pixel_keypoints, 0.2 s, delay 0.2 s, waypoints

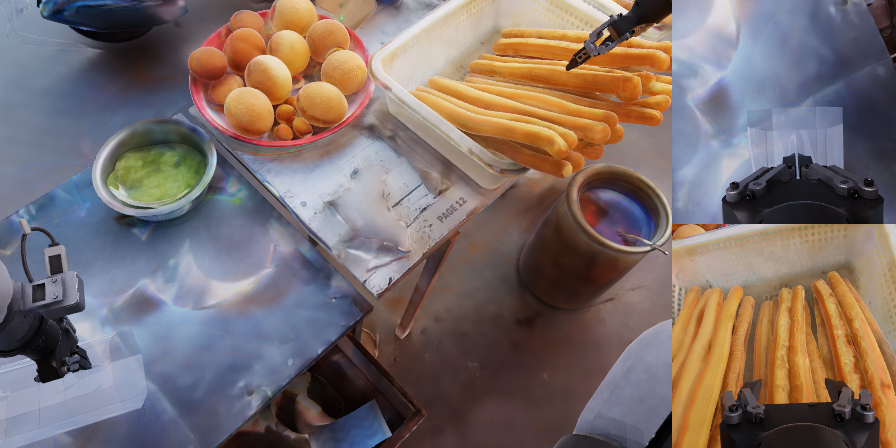R 406 -270 838, -28 27 92, 81 -46 38, 73. L -364 208 748, 3 50 87, 31 82 -48, 3. Camera 856, 0 -50 -86

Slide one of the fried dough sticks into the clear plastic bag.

R786209548714288543746262540 L210675500253721501253702498
